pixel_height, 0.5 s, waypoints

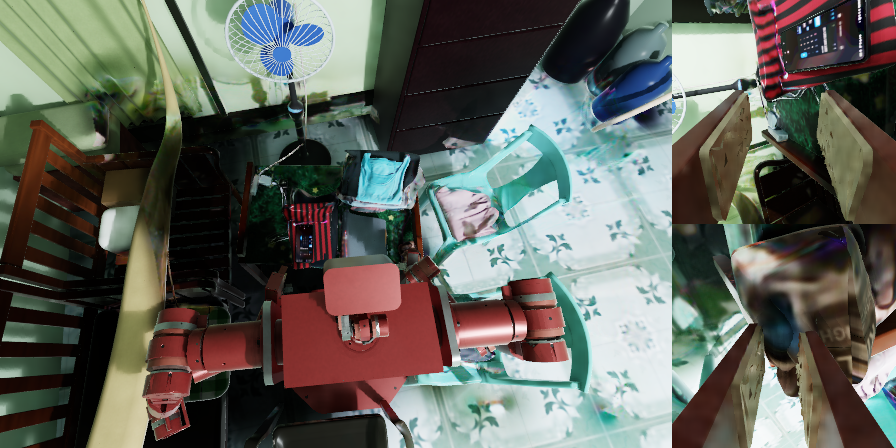R 310 1409 358, 21 89 40, 7 -42 91, 13. L -206 1241 285, 18 49 86, -14 87 -47, 28. Camera 1453, -1 93 36, 100 1 0

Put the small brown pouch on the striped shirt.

R412247202505500500487 L284272212500500500500
